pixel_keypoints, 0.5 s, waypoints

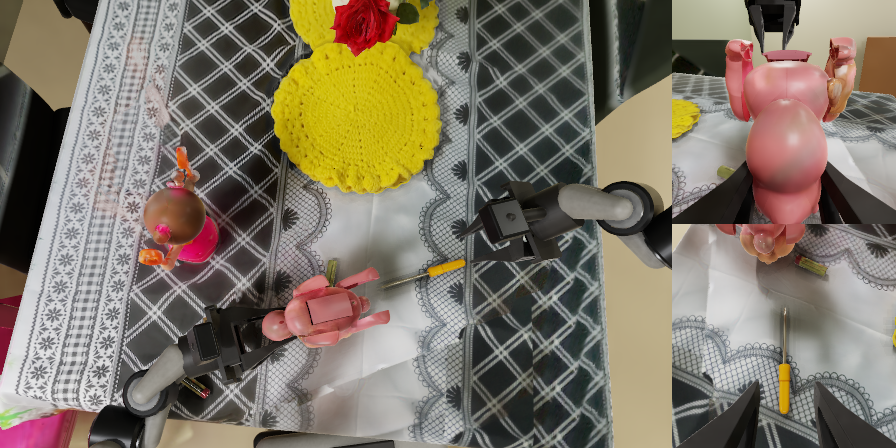R 182 29 698, -67 39 64, -30 -92 25, 34. L -68 135 704, 95 -30 8, 31 92 -24, 36. Base. Camera 804, 5 -28 -96

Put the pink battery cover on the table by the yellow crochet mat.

R687500417617590442600524447 L362695499451664508447643496 B500500500
